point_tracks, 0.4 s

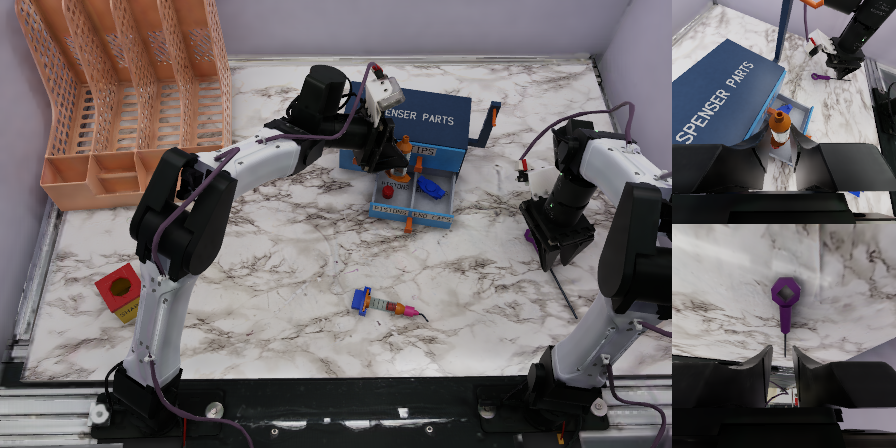R 380 58 972, -1 56 83, 96 -24 17, 33. L 113 -125 980, 94 3 34, 22 72 -66, 28. Camera 917, 1 -50 -87
0: (578.6, 218.3, 0.873)
1: (540.0, 261.2, 0.968)
2: (566.8, 253.6, 0.977)
10: (335.9, 148.2, 0.939)
11: (403.9, 162.0, 0.964)
12: (395.9, 144.9, 0.996)

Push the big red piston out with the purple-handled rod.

0: (580.6, 212.4, 0.865)
1: (540.9, 253.5, 0.964)
2: (568.2, 245.6, 0.972)
10: (335.9, 148.2, 0.939)
11: (401.5, 156.9, 0.974)
12: (398.1, 149.7, 0.987)
